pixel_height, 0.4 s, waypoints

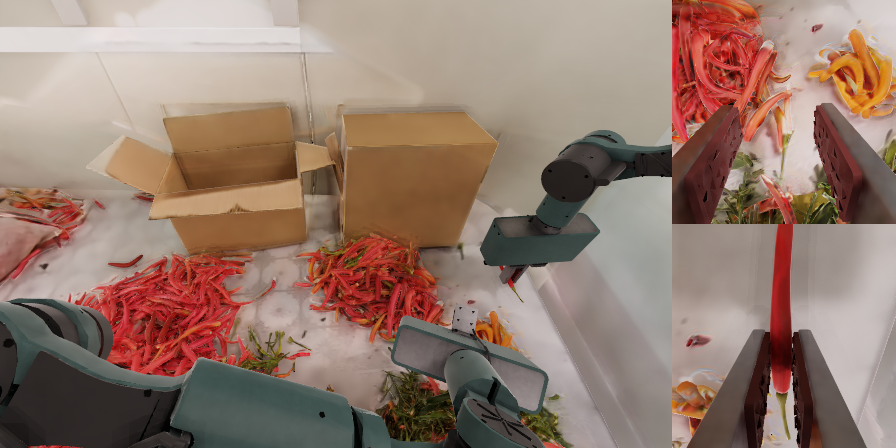R 323 502 352, -1 100 3, 100 0 8, 8. L 168 461 216, 23 77 60, 93 0 -36, 32. Base. Camera 559, -1 71 70, 100 1 0

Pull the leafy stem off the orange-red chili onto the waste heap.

R475297066497545501496 L452336091500500500499 B500500500
